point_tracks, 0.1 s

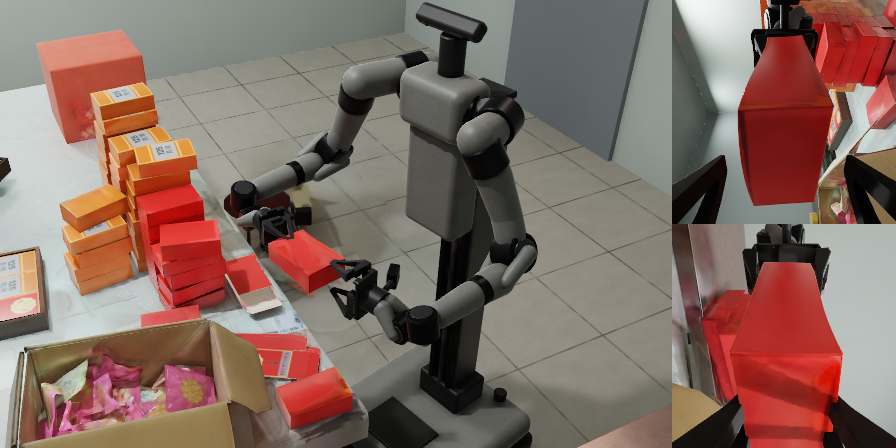R -105 51 1756, 54 48 -69, 0 -82 -57, 38. L -1 116 1663, -74 -39 55, 0 82 57, 74. Base. Camera 1369, 0 -83 -56
0: (265.2, 221.4, 1.839)
1: (290.6, 256.6, 1.772)
2: (289.8, 236.1, 1.739)
10: (378.2, 302.0, 1.597)
11: (335.5, 294.2, 1.690)
12: (335.6, 260.2, 1.636)
base: (0.000, 0.000, 0.000)

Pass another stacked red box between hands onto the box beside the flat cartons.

0: (265.2, 221.4, 1.839)
1: (290.3, 250.0, 1.761)
2: (290.0, 242.9, 1.750)
10: (371.3, 298.4, 1.602)
11: (329.8, 288.3, 1.693)
12: (330.0, 257.6, 1.644)
